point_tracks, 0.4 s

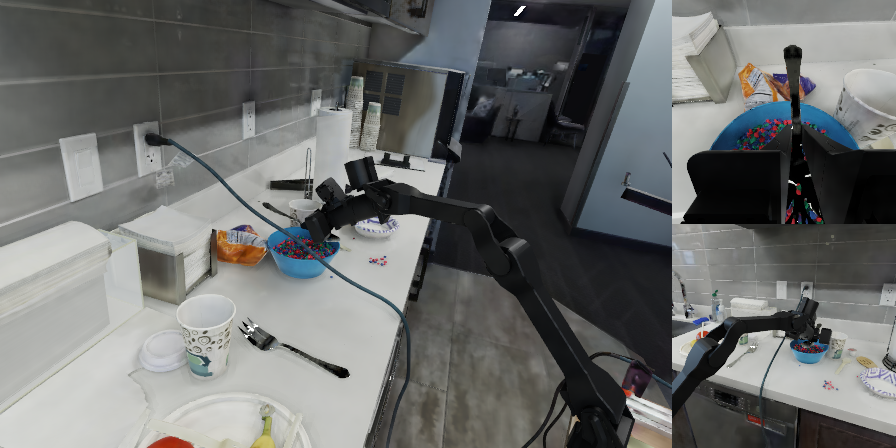R -71 2 956, -84 24 48, 39 -34 85, 7. Camera 511, 11 -91 -41
0: (349.2, 211.9, 0.898)
1: (303.5, 226.7, 0.944)
2: (308.8, 222.8, 0.968)

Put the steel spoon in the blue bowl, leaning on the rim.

0: (345.0, 216.7, 0.909)
1: (300.4, 230.2, 0.958)
2: (304.2, 227.4, 0.975)
